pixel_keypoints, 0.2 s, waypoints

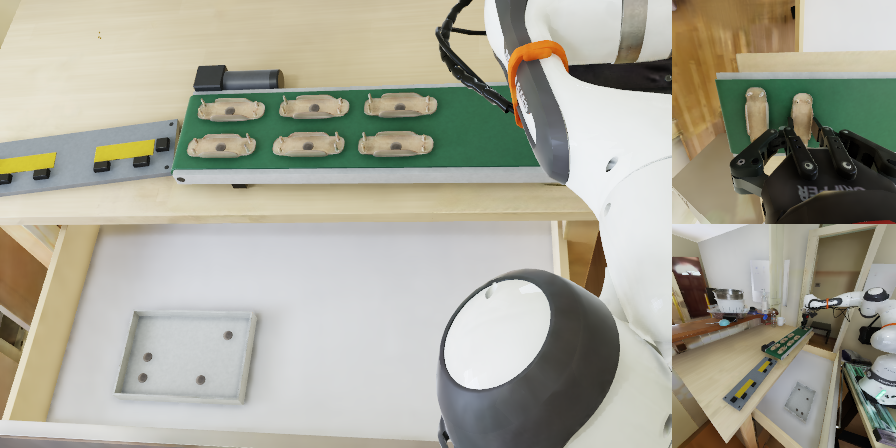R 319 -138 943, 17 49 85, -98 -3 21, 33. Camera 848, -17 -49 -85

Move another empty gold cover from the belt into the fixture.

R766221477767323481738323478
